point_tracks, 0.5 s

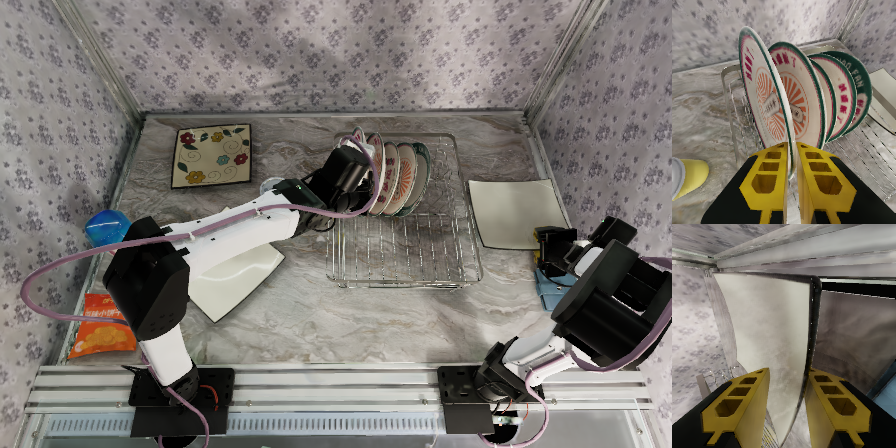R 469 43 908, -4 -23 97, 11 97 23, 30. L 53 -79 824, 40 -25 88, 90 30 -33, 4. Camera 852, -1 -50 -87
0: (571.1, 259.0, 0.791)
1: (538.6, 232.3, 0.902)
2: (538.5, 253.1, 0.913)
10: (338.6, 197.3, 0.718)
11: (366.7, 188.0, 0.820)
12: (356.0, 184.9, 0.828)

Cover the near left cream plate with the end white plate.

0: (575.7, 262.0, 0.757)
1: (541.6, 242.3, 0.875)
2: (543.2, 264.7, 0.878)
10: (344.3, 166.8, 0.635)
11: (374.6, 158.2, 0.736)
12: (364.8, 155.8, 0.743)
